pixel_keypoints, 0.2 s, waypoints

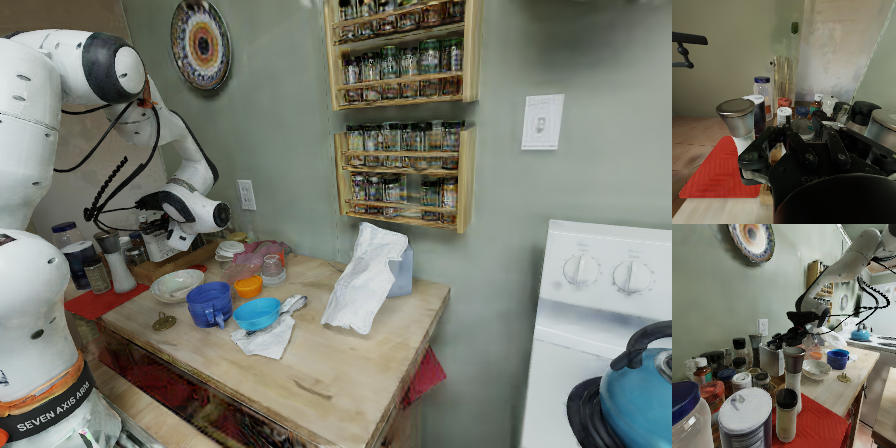R -598 3 1094, -85 8 52, 46 -36 81, 42. Camera 512, -9 -93 -35

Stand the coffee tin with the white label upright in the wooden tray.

R340503504315510519320506489
